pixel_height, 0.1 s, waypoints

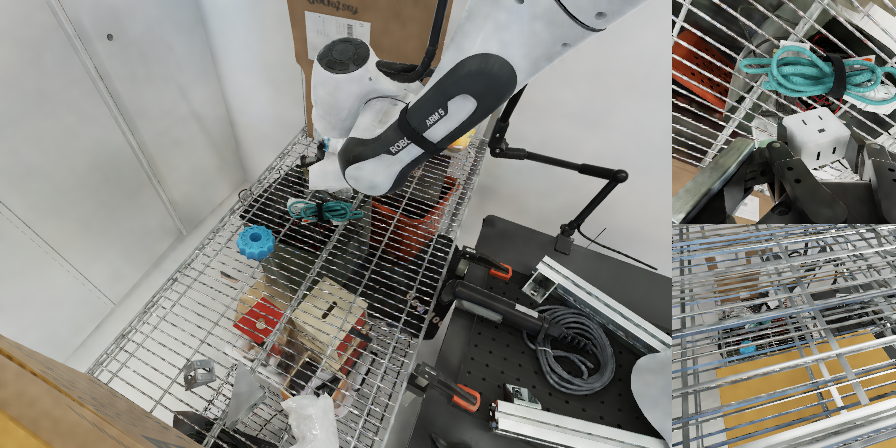R -3 557 559, -4 97 26, -99 -1 -11, 47. Camera 679, 0 78 62, 100 0 0

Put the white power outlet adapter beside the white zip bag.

R331164092499537499460
